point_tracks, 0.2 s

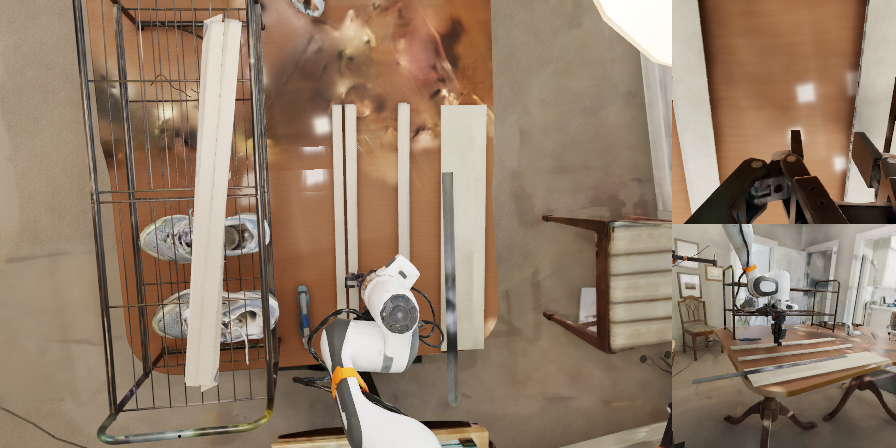R 82 129 1125, -9 -10 99, -100 1 -9, 42. Camera 1122, 9 9 -99
0: (376.5, 285.4, 1.006)
1: (380.0, 274.1, 1.128)
2: (355.9, 274.5, 1.122)

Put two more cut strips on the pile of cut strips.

0: (394.5, 286.8, 1.004)
1: (396.0, 275.5, 1.126)
2: (371.8, 276.4, 1.120)
